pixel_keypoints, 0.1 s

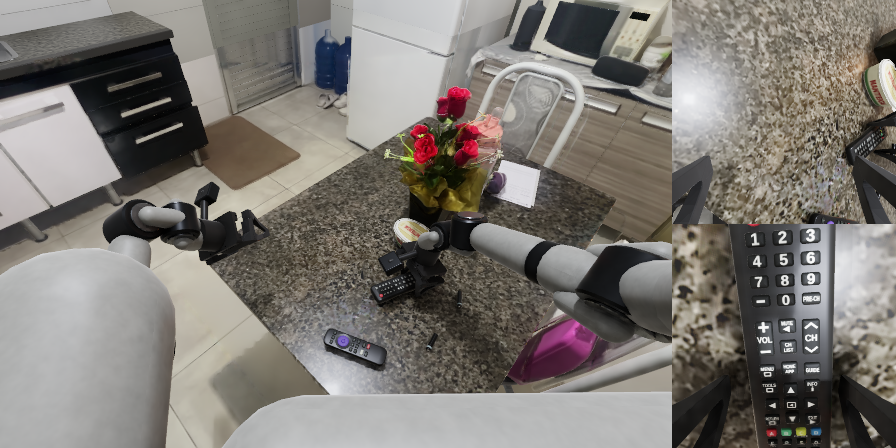R 186 141 814, -15 74 66, -35 -66 66, 69. L -185 35 704, 48 13 87, 83 -39 -40, 89. Base. Camera 701, 1 -69 -72

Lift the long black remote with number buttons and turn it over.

R592535500581597517571573485 L367516500433510500396538500 B500500500
